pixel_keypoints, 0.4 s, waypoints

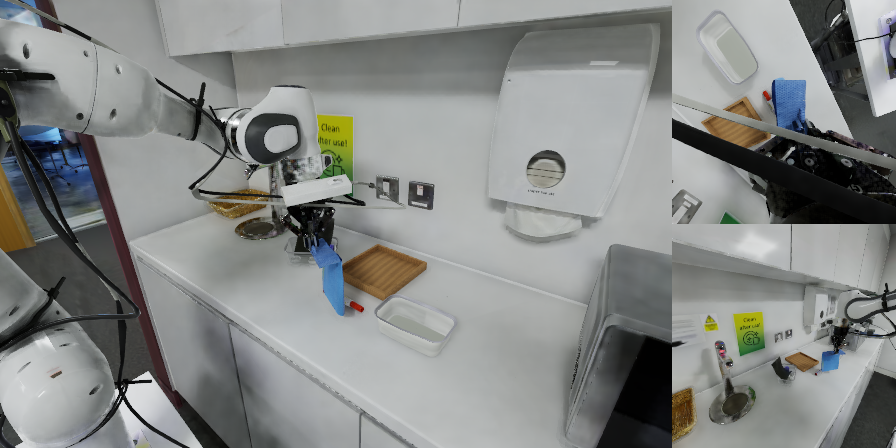R -56 48 785, 9 89 44, -94 22 -25, 9. Camera 569, -2 -91 -41

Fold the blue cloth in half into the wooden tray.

R472450506483519510475523509
